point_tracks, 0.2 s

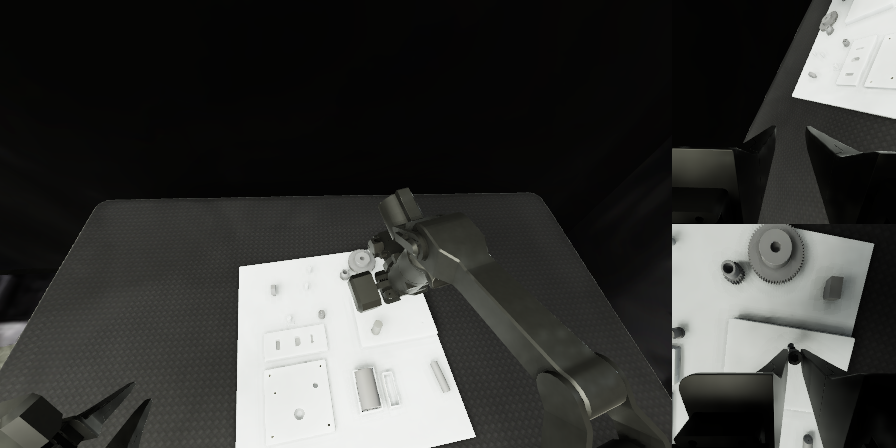R 111 130 588, -9 46 89, 95 -24 22, 10. L -239 208 356, 13 -42 90, 43 84 33, 27. Camera 602, 3 -62 -79
0: (411.8, 271.2, 0.481)
1: (385.9, 293.1, 0.584)
2: (399.7, 288.7, 0.591)
10: (26.4, 538.9, 0.248)
11: (146.1, 413.5, 0.363)
12: (120.2, 387.8, 0.348)

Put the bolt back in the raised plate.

0: (411.8, 271.7, 0.483)
1: (386.6, 293.1, 0.586)
2: (398.6, 289.3, 0.592)
10: (26.3, 538.5, 0.248)
11: (146.0, 413.2, 0.363)
12: (120.2, 387.6, 0.348)
